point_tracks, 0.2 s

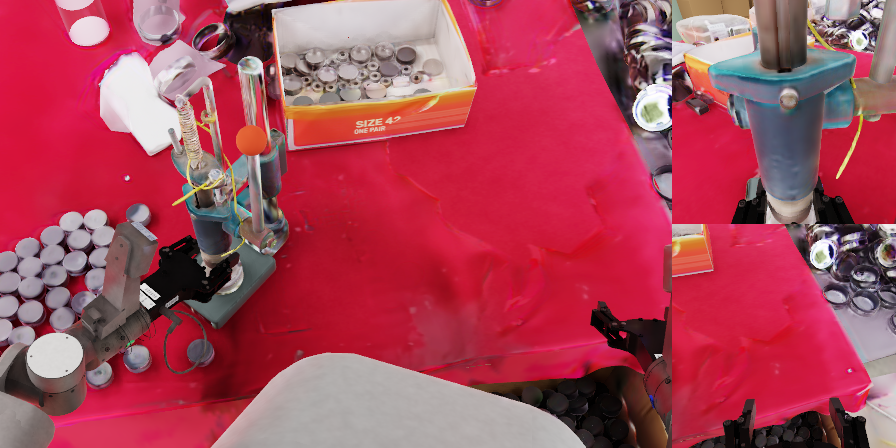R 353 105 941, 9 -33 94, 100 7 -7, 70. L -156 36 1057, 63 -49 60, 76 56 -34, 39. Camera 994, 0 -54 -84
0: (667.2, 363.9, 0.828)
1: (597.3, 310.8, 0.944)
2: (675.8, 316.5, 0.938)
10: (147.6, 301.2, 0.985)
11: (233.9, 264.4, 1.047)
12: (202.2, 238.6, 1.067)

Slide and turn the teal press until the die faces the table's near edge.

10: (179.9, 325.5, 0.969)
11: (257.4, 277.9, 1.038)
12: (226.3, 258.3, 1.053)
